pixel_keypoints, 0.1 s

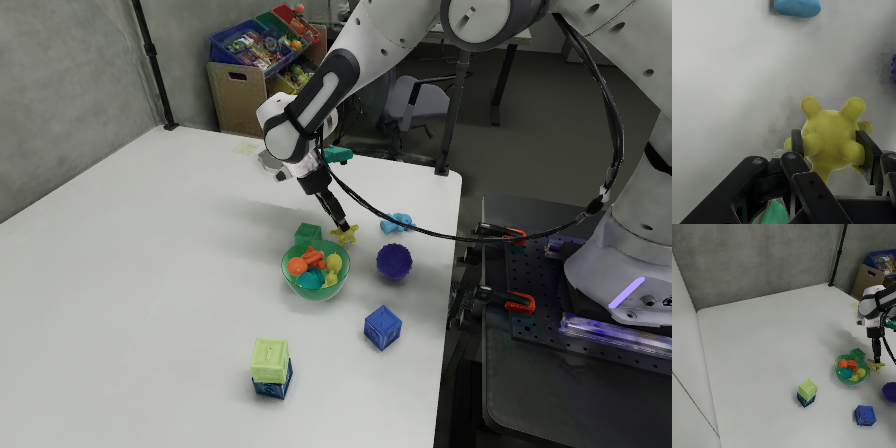R 16 1 922, 48 79 38, 28 27 -92, 42. Camera 663, 0 -76 -65

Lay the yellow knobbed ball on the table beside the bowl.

R482449509504502494507507527
